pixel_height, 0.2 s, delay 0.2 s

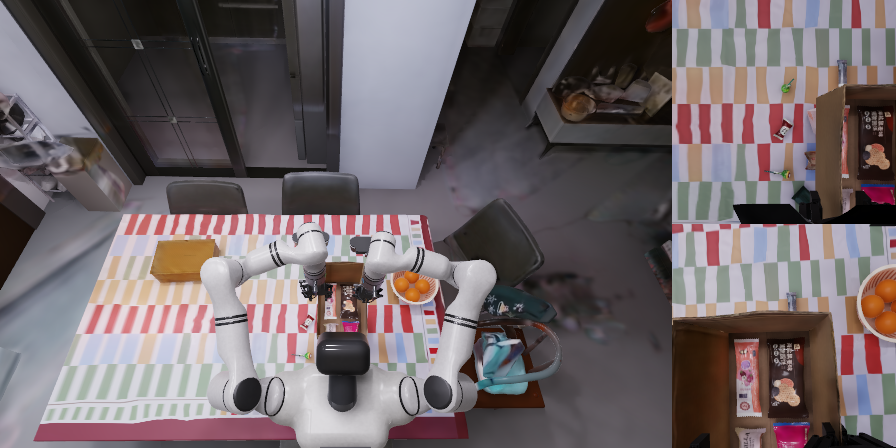R 104 1020 395, -3 100 3, 100 3 0, 4. L -40 1001 394, 2 100 -1, 100 -2 1, 40. Camera 1373, 1 84 55, 100 -1 0

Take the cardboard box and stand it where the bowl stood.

R380302354500500500496 L314288413501500494501
